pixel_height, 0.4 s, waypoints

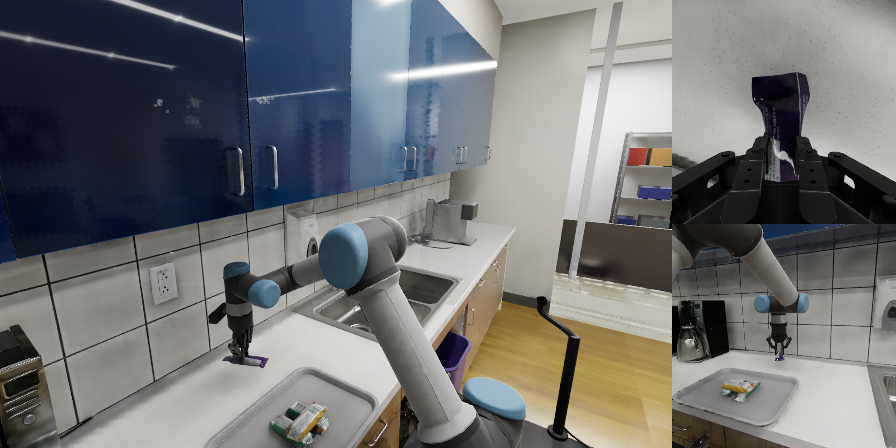R -291 642 933, 1 100 -1, 17 1 99, 19. Camera 727, 0 23 97, 100 0 0

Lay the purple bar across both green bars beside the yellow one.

R243349109501500501481
